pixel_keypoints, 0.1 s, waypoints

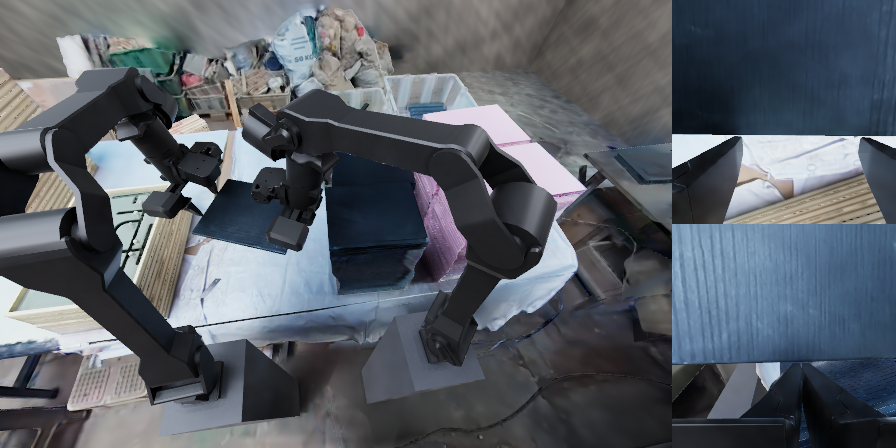R -70 -4 528, -15 52 84, 27 -80 54, 0. L -285 -50 567, 16 58 80, -25 80 -54, 59. Camera 766, 0 -59 -81

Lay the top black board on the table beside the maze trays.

R456448510452508508456496508 L332408528358492519379448523
